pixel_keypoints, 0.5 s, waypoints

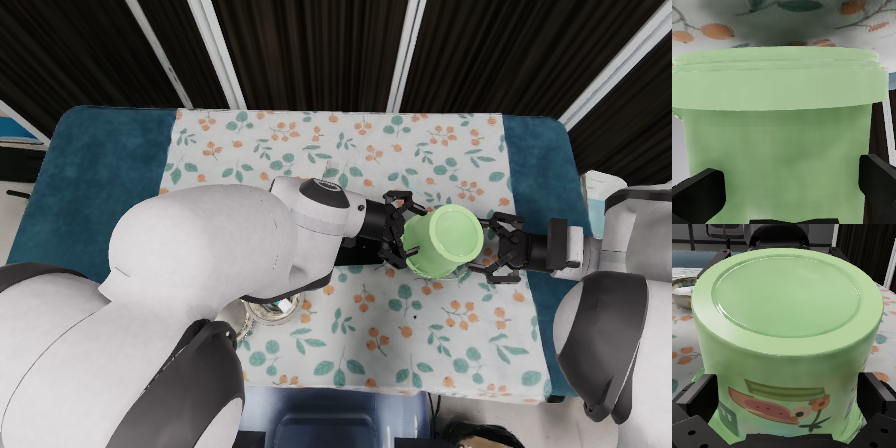R 281 42 758, -94 -12 31, 21 -93 30, 85. L 185 19 761, 93 22 31, 12 -94 31, 85. Camera 828, 1 -36 -93

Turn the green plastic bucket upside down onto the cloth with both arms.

R684542525621570520625500523 L548504524598496521594560522
